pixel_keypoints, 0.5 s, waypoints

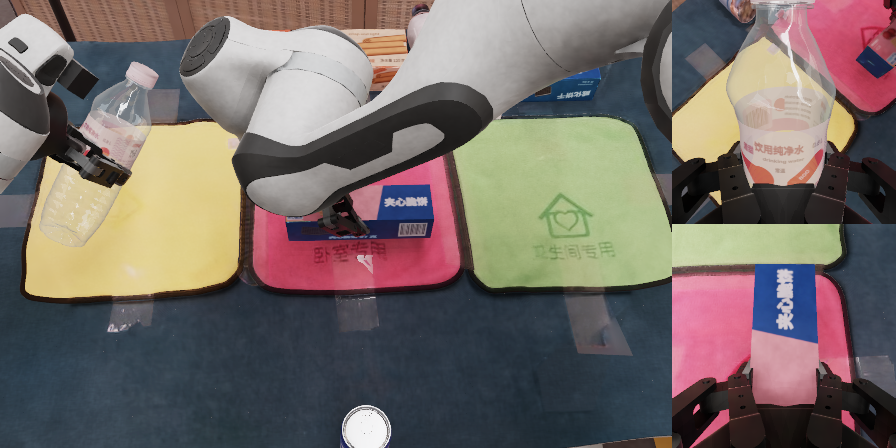R 27 -19 885, 47 45 76, 3 85 -52, 45. L -273 -75 783, 27 22 94, 74 57 -35, 54. Camera 813, 0 -52 -85

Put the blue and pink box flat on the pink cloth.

R475425537518481521519504546 L167371514269419505258391491
